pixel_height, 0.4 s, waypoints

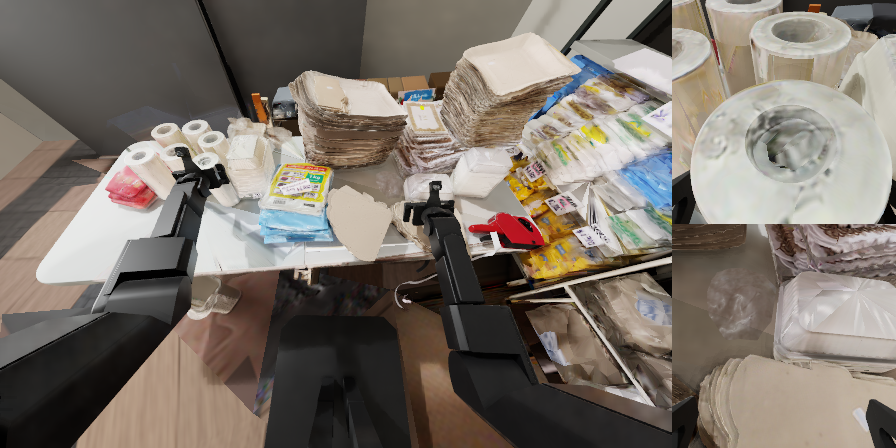R 298 518 381, 10 53 84, 99 -14 -3, 99. L -448 481 497, -24 37 90, 97 0 25, 99. Base. Camera 652, 1 86 51, 100 -1 0

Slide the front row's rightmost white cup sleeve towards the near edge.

R422205134 L209169169500500500483 B500500500
